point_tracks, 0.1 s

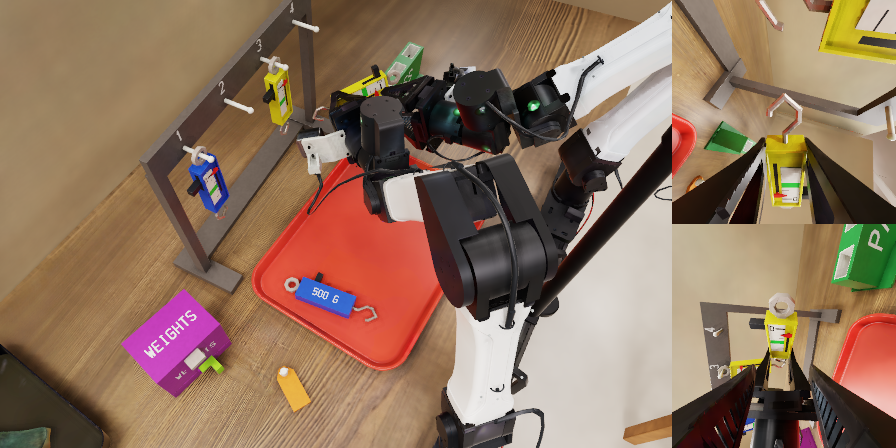R 92 -196 810, -75 -36 56, 32 55 77, 55. L 8 -203 842, -35 -67 66, -28 -60 -75, 36. Camera 794, 0 -51 -86
0: (456.0, 123.0, 0.742)
1: (386.5, 88.2, 0.781)
2: (396.9, 121.5, 0.839)
10: (367.9, 145.2, 0.763)
11: (335.9, 92.9, 0.820)
12: (344.8, 118.4, 0.863)

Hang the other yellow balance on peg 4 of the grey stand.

0: (451.1, 120.1, 0.744)
1: (384.0, 82.4, 0.782)
2: (393.0, 117.7, 0.840)
10: (368.4, 143.7, 0.759)
11: (337.4, 93.4, 0.820)
12: (344.3, 113.9, 0.854)
